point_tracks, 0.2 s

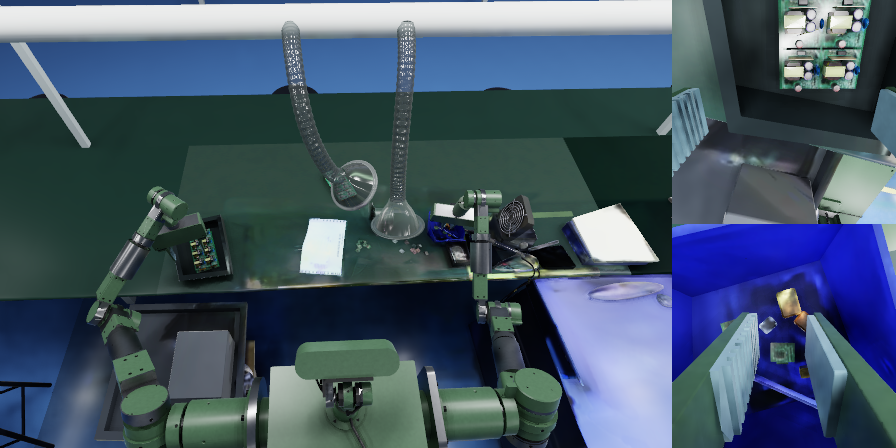R 402 1 1482, 4 26 96, 99 14 -8, 25. L -472 88 1312, -1 57 82, 94 -28 20, 86. Camera 1258, 1 -57 -82
0: (455.6, 214.9, 1.366)
1: (441.2, 223.5, 1.484)
2: (453.8, 225.3, 1.480)
10: (176.5, 230.7, 1.213)
11: (204.8, 246.7, 1.323)
12: (171.2, 256.5, 1.301)

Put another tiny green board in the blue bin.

0: (458.8, 209.4, 1.331)
1: (443.9, 218.8, 1.448)
2: (456.5, 220.6, 1.445)
10: (176.4, 230.7, 1.213)
11: (204.8, 246.8, 1.323)
12: (171.1, 256.5, 1.301)
